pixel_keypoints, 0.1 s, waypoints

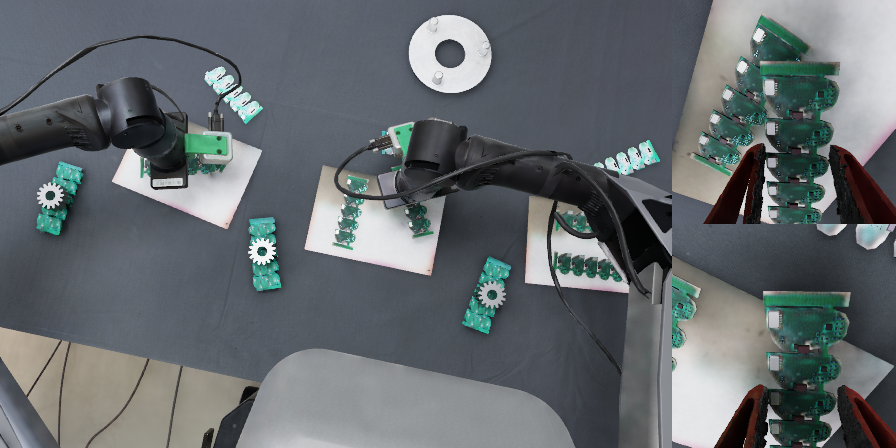R 118 -43 894, 1 15 99, 97 -25 3, 33. L -239 -94 897, 0 15 99, 5 99 -15, 33. Camera 919, 0 -15 -99

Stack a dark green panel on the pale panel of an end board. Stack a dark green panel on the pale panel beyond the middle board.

R588379506568426504584394507 L341331506371385507353355503
